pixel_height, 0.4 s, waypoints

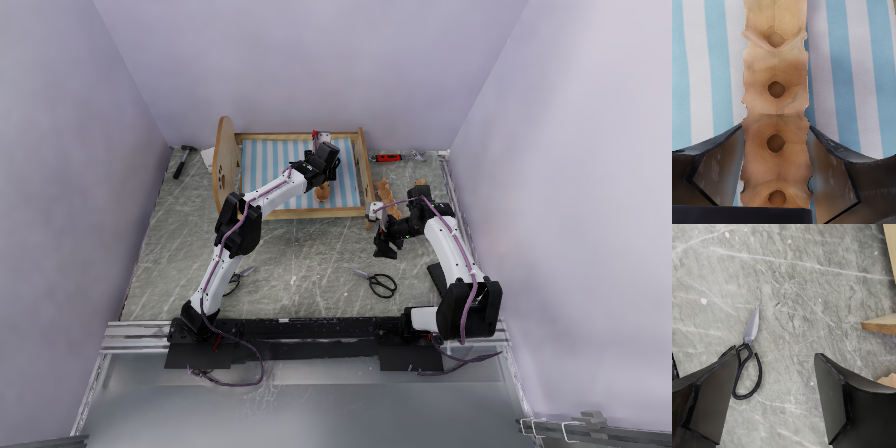R 176 826 424, -69 72 11, 18 2 98, 66. L 4 856 724, 5 57 82, 100 -8 -1, 51. Camera 974, 5 86 51, 100 -6 0

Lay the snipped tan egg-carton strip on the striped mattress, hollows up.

R377243148500500500499 L322171118500499501497
